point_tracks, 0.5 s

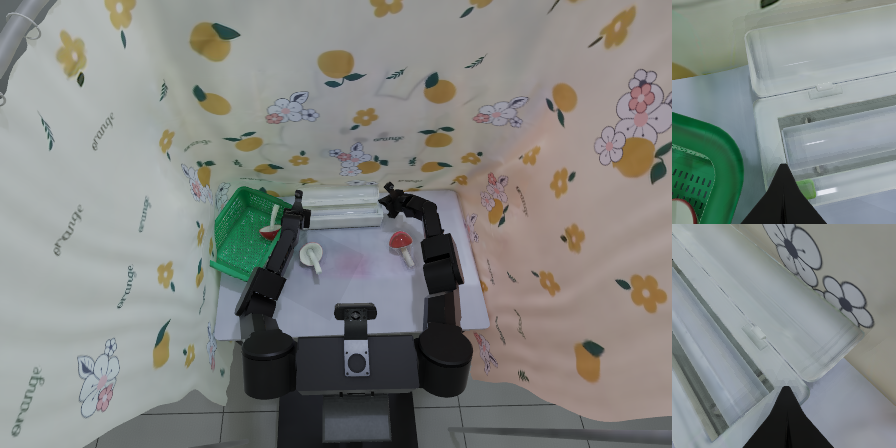R 182 -91 1481, -65 -16 74, 60 -70 38, 0. L -140 -40 1446, 7 -21 98, 99 13 -5, 0. Camera 1345, 0 -48 -88
0: (404.4, 205.1, 1.392)
1: (379.6, 203.2, 1.477)
2: (382.4, 199.9, 1.485)
10: (294.9, 219.9, 1.328)
11: (303.0, 214.3, 1.445)
12: (298.0, 213.6, 1.446)

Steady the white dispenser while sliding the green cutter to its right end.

0: (403.6, 206.9, 1.396)
1: (379.2, 205.5, 1.483)
2: (381.9, 202.2, 1.491)
10: (300.2, 222.2, 1.336)
11: (308.7, 216.5, 1.452)
12: (303.8, 215.7, 1.453)
